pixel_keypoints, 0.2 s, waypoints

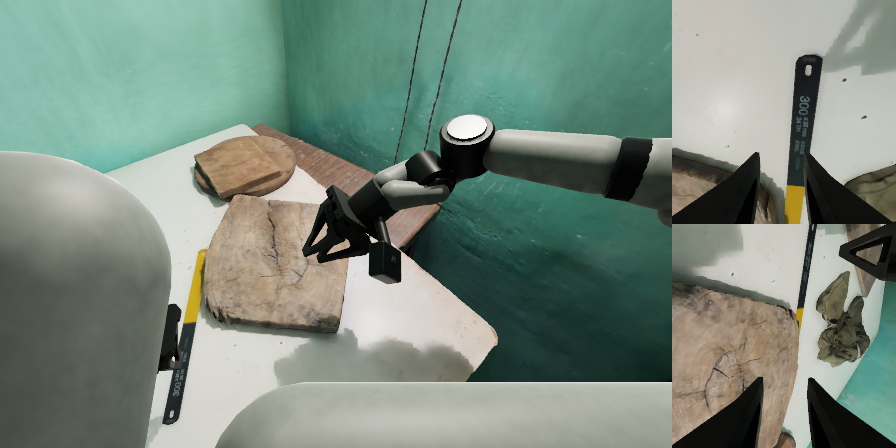R -29 42 488, -72 61 34, -64 -38 -67, 28. L -233 191 453, 9 68 73, -98 18 -5, 27. Base. Camera 546, 0 -69 -72

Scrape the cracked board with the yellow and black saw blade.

R542465500492551503468533497 L292661560312722545351714550 B500500500
